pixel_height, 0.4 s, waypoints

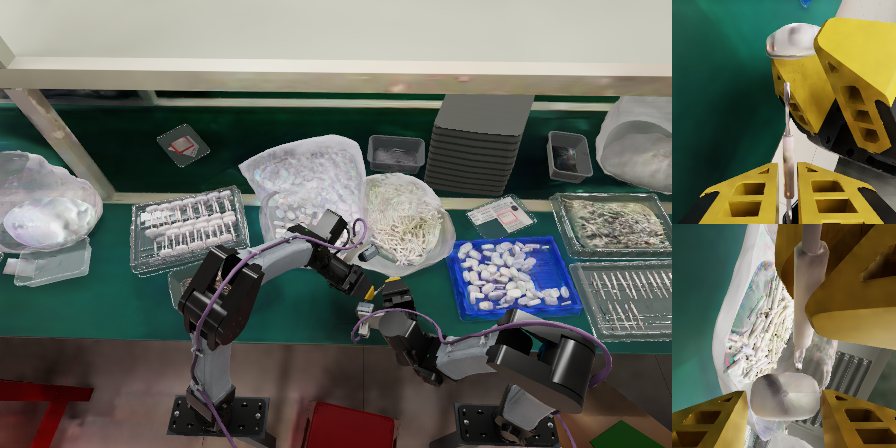R 132 874 389, -6 29 96, -26 -93 27, 33. L 69 871 370, 76 56 -34, 38 -79 -48, 5. Camera 965, -1 84 54, 100 1 0

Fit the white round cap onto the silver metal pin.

R392284098500498503467 L368294094500500500495
